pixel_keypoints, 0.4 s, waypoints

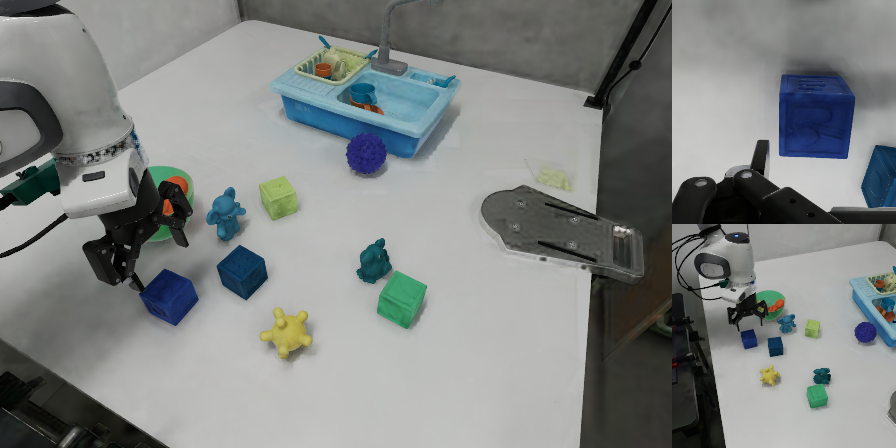R -251 61 580, 5 73 68, 43 -63 64, 87. Camera 556, 1 -69 -72

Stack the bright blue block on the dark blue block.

R294492491295623499350539501
